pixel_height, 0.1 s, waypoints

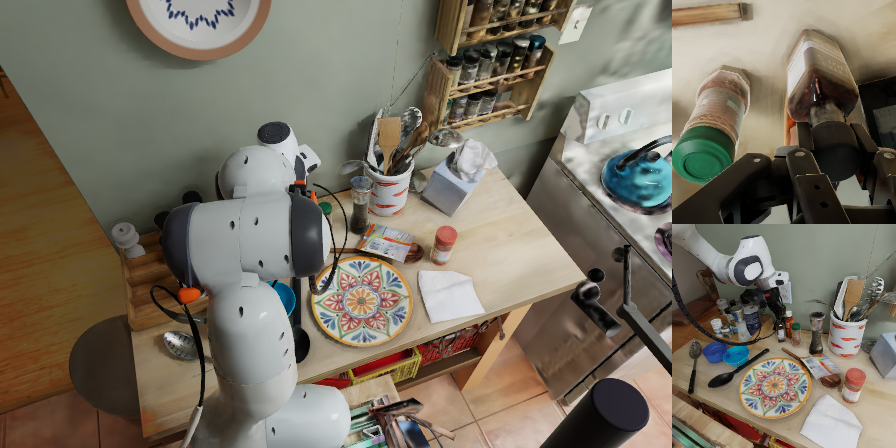R -117 994 825, 4 98 21, -99 0 16, 27. Camera 1126, 0 79 61, 100 0 0

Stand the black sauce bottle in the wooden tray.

R292205147499500501487
